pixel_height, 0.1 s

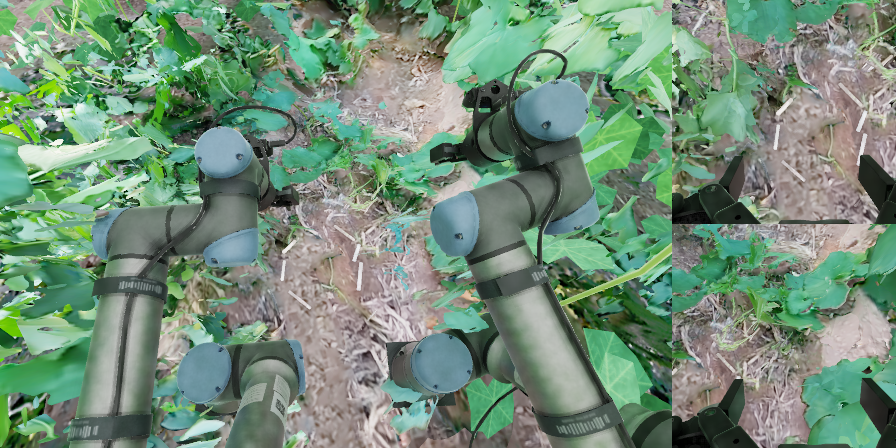R 266 575 478, -4 88 47, 100 1 6, 88. L -145 672 411, 3 96 28, 99 -7 11, 88. Camera 1038, 1 87 49, 100 -1 0

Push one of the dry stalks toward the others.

L292229335497497503500
